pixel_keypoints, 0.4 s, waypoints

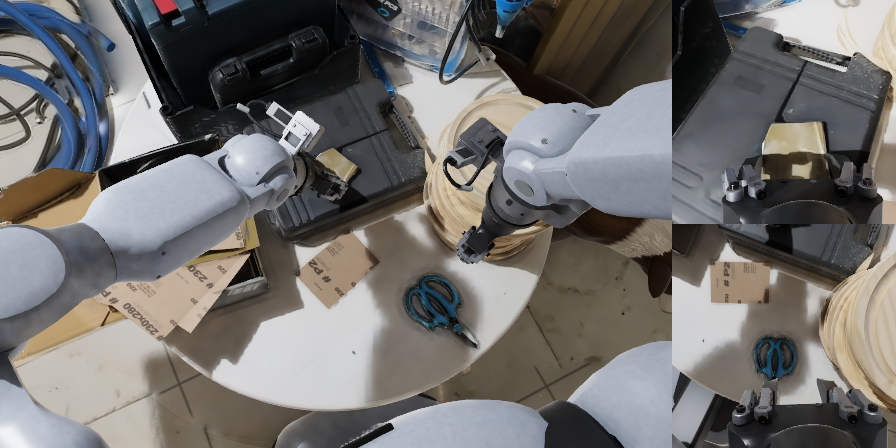R 198 34 847, -5 34 94, 70 -66 27, 45. L -14 -91 1043, 32 -8 95, 76 61 -20, 72. Camera 1021, 0 -33 -94

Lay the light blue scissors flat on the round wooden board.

R655542544622607536652560536 L468423500516450498469396502
